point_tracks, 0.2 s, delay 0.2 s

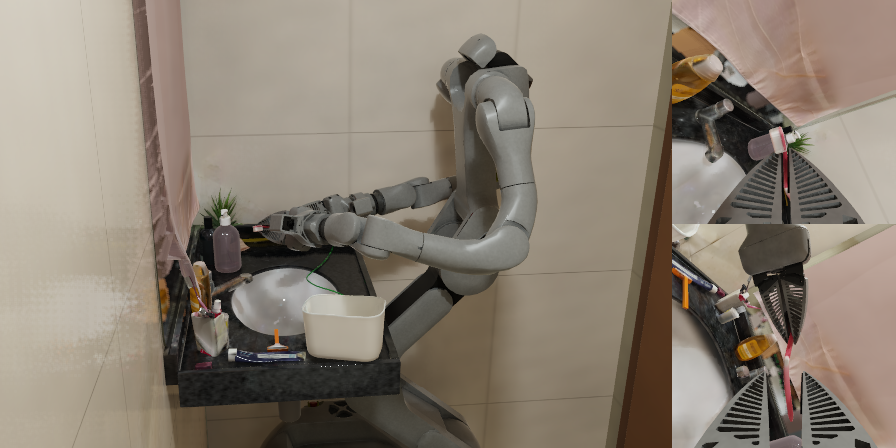R -117 6 1908, -88 24 -42, -26 -96 0, 43. L -177 8 1825, -66 -2 75, 12 -99 9, 6. Camera 836, 0 -94 -34
0: (331.5, 215.4, 1.958)
1: (293.7, 238.2, 1.908)
2: (287.3, 214.6, 1.908)
10: (294.1, 228.2, 1.735)
11: (264.6, 221.9, 1.826)
12: (263.2, 232.4, 1.824)

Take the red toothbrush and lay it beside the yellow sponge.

0: (322.8, 217.0, 1.949)
1: (284.5, 240.2, 1.901)
2: (277.9, 215.9, 1.900)
10: (294.1, 228.1, 1.735)
11: (264.4, 223.1, 1.826)
12: (263.3, 231.2, 1.824)
